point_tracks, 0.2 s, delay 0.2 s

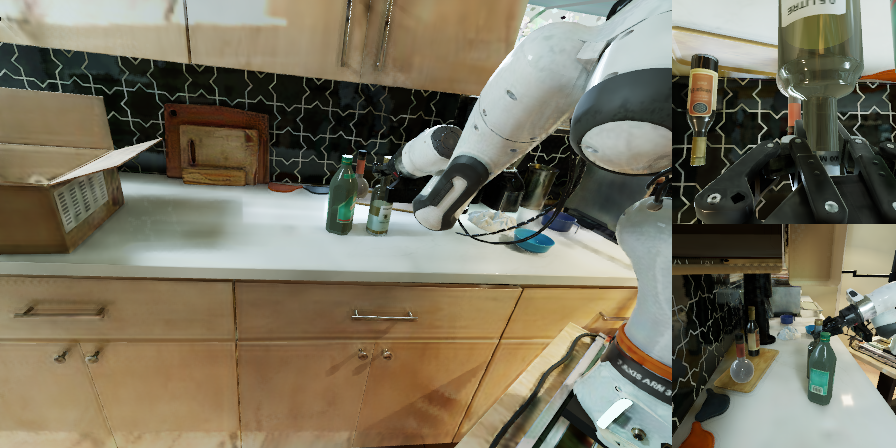R 149 -147 921, -20 3 98, -98 -2 -20, 28. Camera 445, 10 -89 -44
0: (401.6, 166.4, 0.803)
1: (392.9, 175.6, 0.926)
2: (377.7, 174.7, 0.916)

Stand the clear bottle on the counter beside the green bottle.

0: (401.6, 165.9, 0.805)
1: (388.4, 174.4, 0.925)
2: (382.1, 174.0, 0.921)
